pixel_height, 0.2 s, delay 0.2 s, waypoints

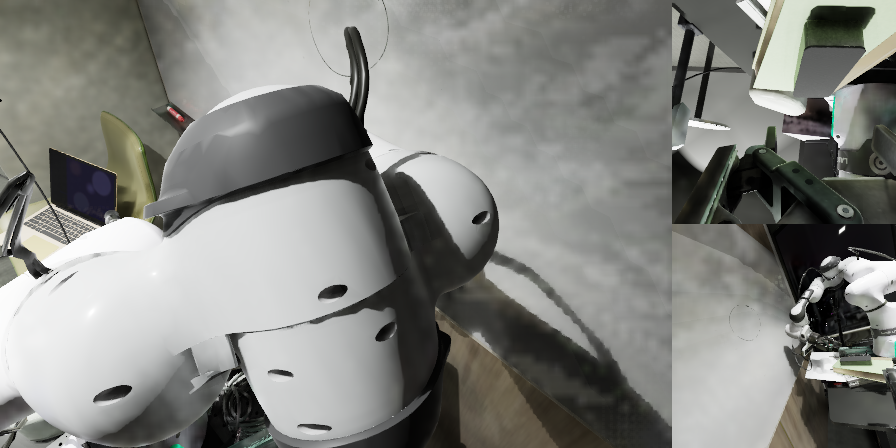R -171 584 446, -78 50 -37, 50 14 -86, 80. Camera 757, 0 70 72, 100 0 0

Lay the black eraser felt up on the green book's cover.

done
